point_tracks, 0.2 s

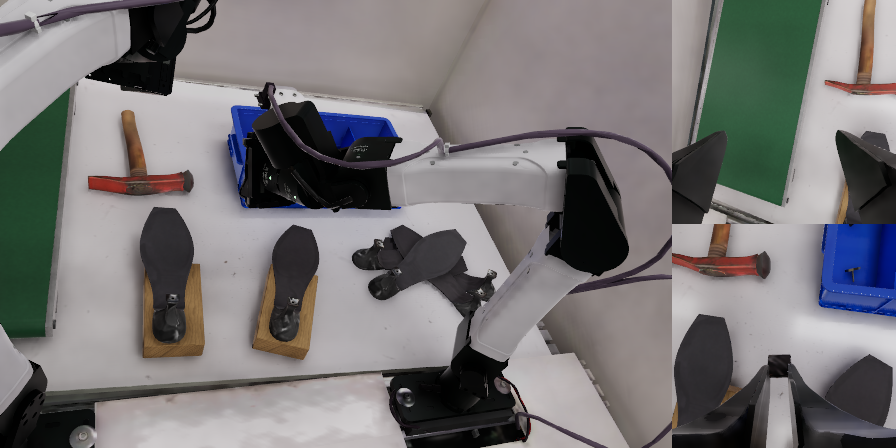R -126 -56 801, -54 -22 81, 84 -11 53, 15. L -289 -181 632, -65 -20 73, 74 4 67, 87. Camera 715, 30 -65 -69
0: (289.3, 201.3, 0.704)
1: (239.7, 186.5, 0.792)
2: (261.4, 184.9, 0.810)
10: (125.4, 67.6, 0.544)
11: (133.0, 78.6, 0.668)
12: (36.0, 56.9, 0.596)

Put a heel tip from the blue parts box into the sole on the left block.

0: (279.3, 224.6, 0.681)
1: (235.9, 199.2, 0.772)
2: (249.1, 198.0, 0.782)
10: (125.3, 67.5, 0.544)
11: (133.0, 78.4, 0.668)
12: (35.9, 56.7, 0.596)
